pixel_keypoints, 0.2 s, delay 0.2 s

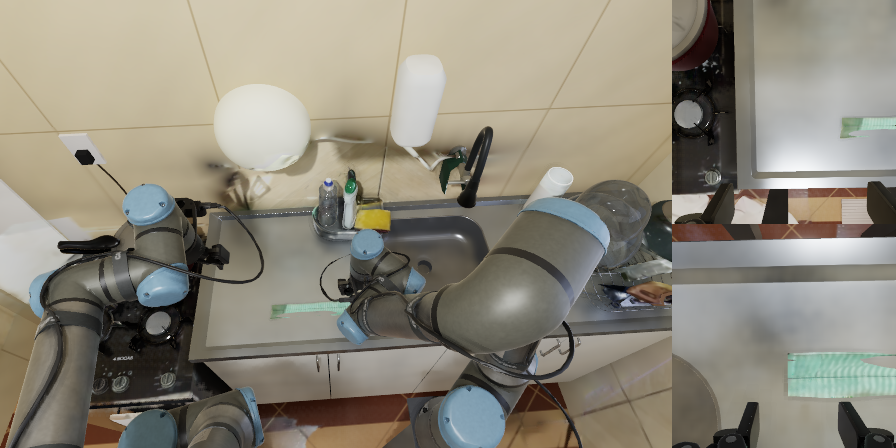R 75 215 1135, 0 57 82, -100 5 -3, 56. L -318 103 899, -1 43 90, 100 -5 4, 88. Camera 1146, 0 -57 -82

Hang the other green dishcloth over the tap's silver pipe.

R526585509537609508510611508 L350537500
